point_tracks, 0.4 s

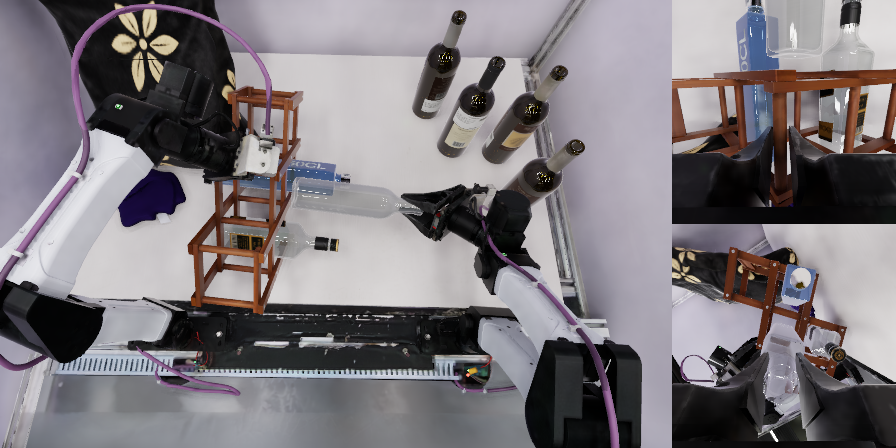R 145 -43 739, -70 -50 51, -7 76 65, 28. L -160 -96 680, 59 17 79, -12 99 -12, 12. Camera 830, 0 -33 -94
0: (460.2, 233.4, 0.678)
1: (410.5, 193.2, 0.723)
2: (405.9, 212.2, 0.755)
10: (191.2, 151.0, 0.586)
11: (248.4, 180.5, 0.679)
12: (251.0, 163.7, 0.682)

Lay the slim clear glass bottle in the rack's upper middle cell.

0: (460.7, 231.9, 0.675)
1: (409.1, 197.6, 0.730)
2: (407.2, 205.5, 0.743)
10: (191.1, 150.9, 0.586)
11: (248.8, 177.2, 0.679)
12: (250.4, 166.7, 0.682)
